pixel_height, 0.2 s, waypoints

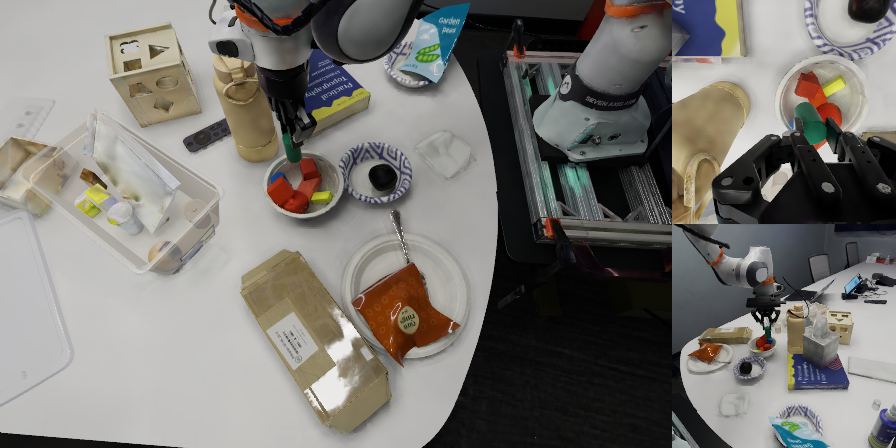R -76 508 433, -1 100 -2, 55 -1 -84, 29. Camera 666, 0 89 46, 100 0 0

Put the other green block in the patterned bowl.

R295134162500501500471
